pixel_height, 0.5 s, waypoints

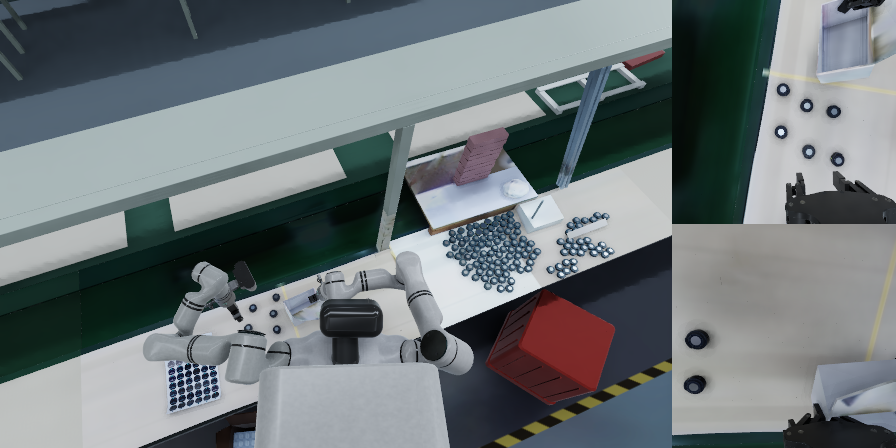R -95 1323 472, -22 95 23, -89 -10 -44, 2. L -366 1252 394, 0 100 0, 51 0 -86, 43. Camera 1409, -2 86 51, 100 2 0

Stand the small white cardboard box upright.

R316295080519446518498 L237312157500500500501
